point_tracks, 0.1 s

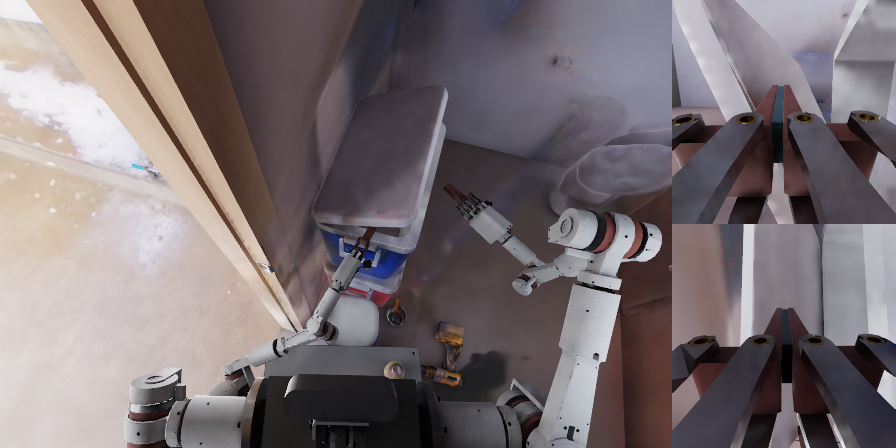R 332 -101 1005, -66 -69 28, -8 43 90, 0. L 106 6 971, 51 -84 17, 9 25 96, 0. Camera 1716, -2 -46 -89
0: (482.1, 217.6, 0.971)
1: (451.2, 187.4, 0.996)
2: (448.6, 191.0, 1.014)
10: (352.1, 262.8, 0.951)
11: (373.6, 227.0, 0.981)
12: (373.7, 225.3, 0.962)

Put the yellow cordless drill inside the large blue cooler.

0: (485.4, 218.2, 0.968)
1: (454.4, 187.7, 0.992)
2: (451.8, 191.3, 1.010)
10: (349.5, 261.2, 0.949)
11: (370.4, 224.7, 0.978)
12: (370.4, 223.1, 0.958)
